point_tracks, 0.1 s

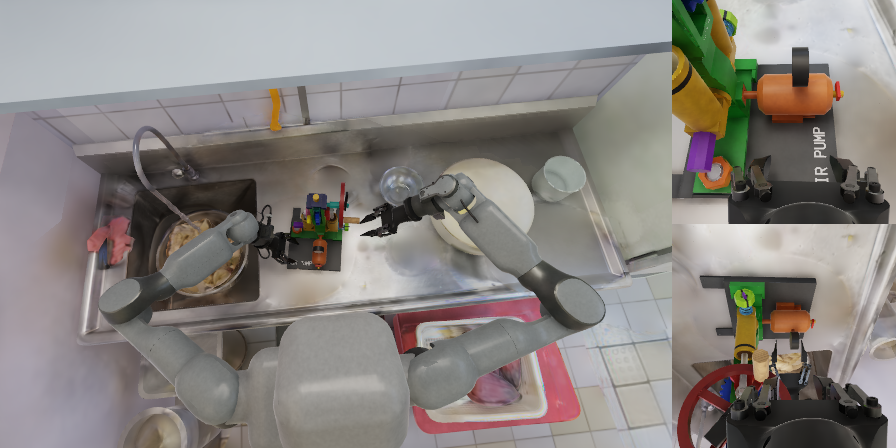R 83 14 1063, -73 30 62, 5 92 -39, 41. L -145 105 1262, 51 32 80, -5 94 -34, 68. Camera 1285, -2 -34 -94
0: (395.3, 216.5, 0.989)
1: (362.1, 219.4, 1.075)
2: (363.6, 237.8, 1.051)
10: (274.9, 243.8, 1.166)
11: (295.2, 264.4, 1.247)
12: (297.4, 241.2, 1.277)

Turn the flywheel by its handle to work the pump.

0: (397.7, 207.8, 0.992)
1: (366.0, 208.3, 1.084)
2: (365.9, 226.8, 1.063)
10: (274.9, 243.8, 1.166)
11: (295.2, 264.4, 1.247)
12: (297.4, 241.1, 1.276)
